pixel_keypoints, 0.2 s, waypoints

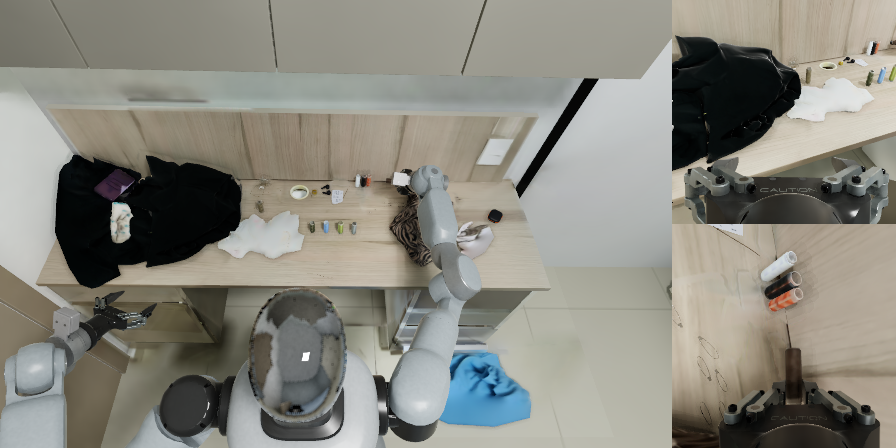R 231 -160 1498, -17 -11 98, 17 -98 -8, 18. L -524 197 1055, 26 -31 92, 94 30 -17, 101. Camera 1195, 2 -56 -83

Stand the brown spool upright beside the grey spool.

R569439491559443492560432492
